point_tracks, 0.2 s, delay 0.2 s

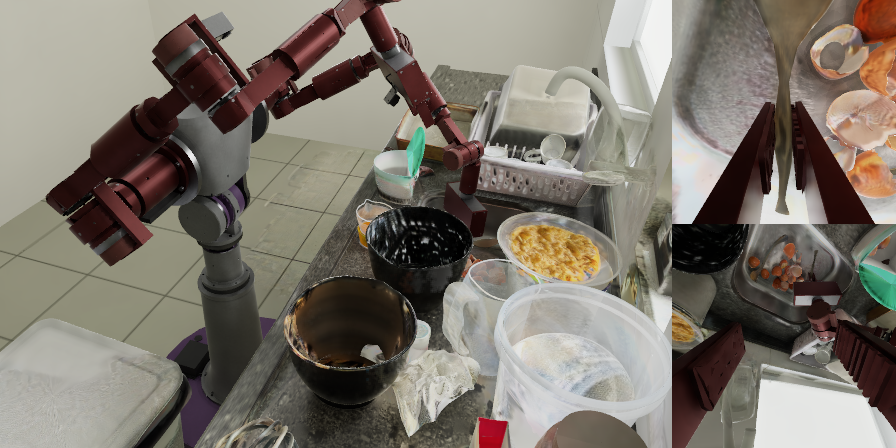R 185 -235 1161, 48 64 60, -27 -55 79, 59. L 353 55 1554, -1 82 57, 26 55 -80, 9. Camera 975, 0 -83 -56
0: (399.2, 69.3, 1.089)
1: (429.3, 122.0, 1.130)
2: (414.7, 107.8, 1.193)
10: (464.4, 207.9, 1.486)
11: (460.8, 245.9, 1.542)
12: (456.3, 240.1, 1.565)

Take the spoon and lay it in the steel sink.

0: (399.6, 71.0, 1.090)
1: (429.4, 123.5, 1.131)
2: (415.2, 109.4, 1.193)
10: (463.3, 213.6, 1.497)
11: (459.2, 250.2, 1.556)
12: (456.1, 246.2, 1.572)
